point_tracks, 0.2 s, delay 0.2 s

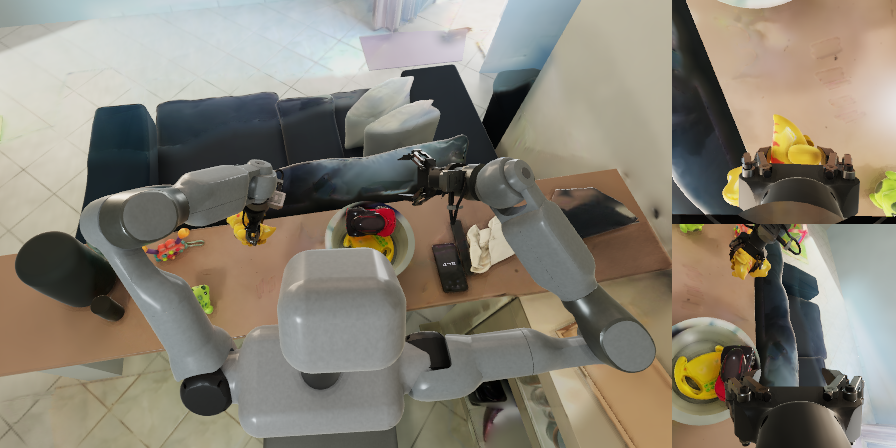R 163 -120 995, -52 -12 85, -5 -98 -17, 89. L -240 32 1182, -14 47 87, -15 86 -49, 68. Camera 1190, 0 -46 -89
0: (433.7, 178.4, 0.893)
1: (400.0, 198.5, 1.004)
2: (399.1, 155.8, 0.985)
10: (255.7, 215.3, 1.078)
11: (253.7, 247.4, 1.161)
12: (260.9, 222.3, 1.204)

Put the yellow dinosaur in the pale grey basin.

0: (433.7, 178.3, 0.893)
1: (400.0, 198.5, 1.004)
2: (399.0, 155.7, 0.985)
10: (252.2, 203.9, 1.026)
11: (252.4, 231.7, 1.120)
12: (256.4, 217.9, 1.142)
